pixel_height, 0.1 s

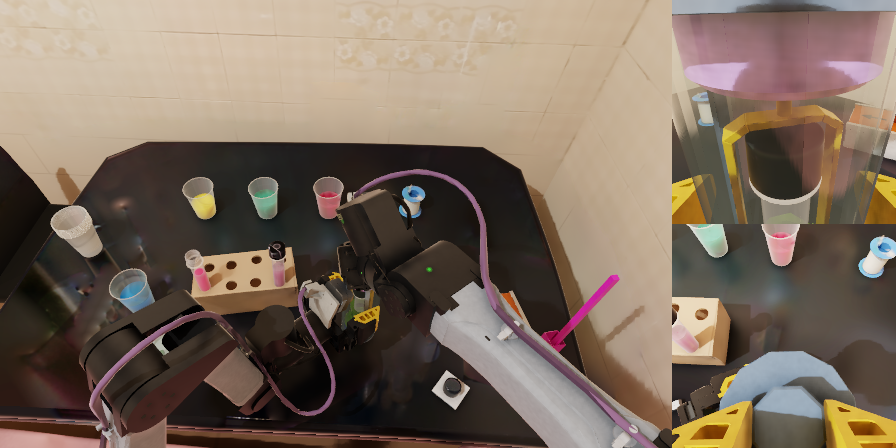R 46 538 385, -13 71 69, 98 -1 18, 32. L 43 660 385, 79 1 61, 61 0 -79, 68. Camera 788, 0 77 64, 100 0 0

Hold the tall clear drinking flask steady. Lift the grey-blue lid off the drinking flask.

R363257248500486501468 L361298122500500501459
